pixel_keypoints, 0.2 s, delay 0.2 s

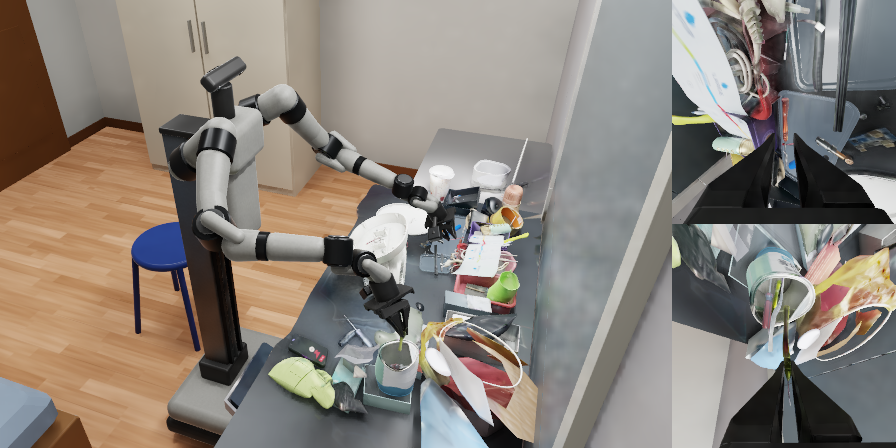R 149 240 1225, 38 90 20, 84 -43 34, 8. L 385 42 1825, 52 73 44, -80 25 54, 22. Camera 1123, 0 -83 -56

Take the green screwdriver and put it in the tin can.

R545628535560698537567691535 L598479500610520499619517502
